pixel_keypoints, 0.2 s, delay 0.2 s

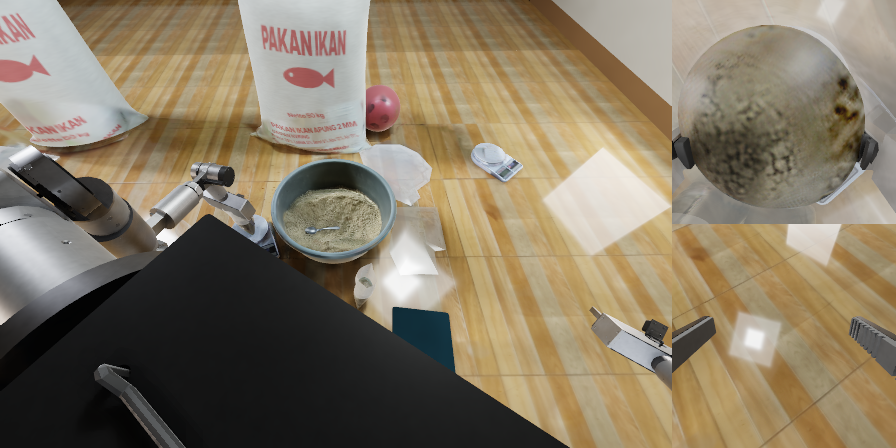R 649 229 670, 40 -12 91, 82 48 -30, 92. L -333 -15 1054, 10 40 91, 91 34 -25, 64. Base. Head 34 54. Camera 954, -1 -57 -82

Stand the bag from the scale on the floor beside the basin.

R809688500753627500807670500 L394472449414499459404492450 B500500500
